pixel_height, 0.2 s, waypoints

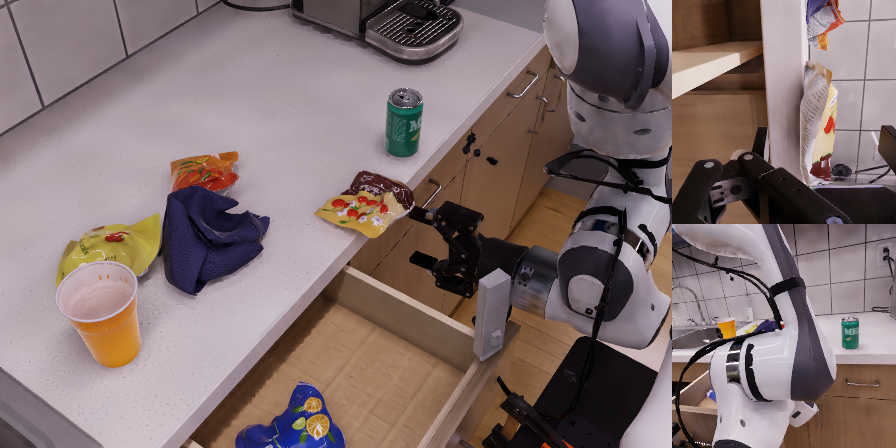R 110 746 724, -82 11 56, -8 -99 9, 81. Camera 949, 0 71 71, 100 0 0

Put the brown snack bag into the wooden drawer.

R401210214505501502499
